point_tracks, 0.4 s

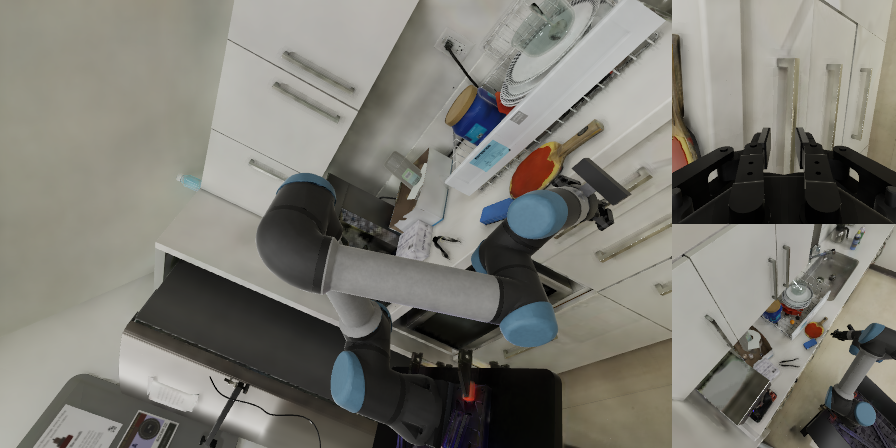R 548 -55 693, 80 -14 58, 46 77 -44, 24. Camera 539, -89 -43 -15
0: (572.4, 204.3, 0.623)
1: (585.5, 190.9, 0.702)
2: (602.1, 206.0, 0.683)

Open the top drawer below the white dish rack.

0: (594.4, 205.8, 0.623)
1: (602.8, 190.1, 0.704)
2: (619.5, 205.3, 0.687)
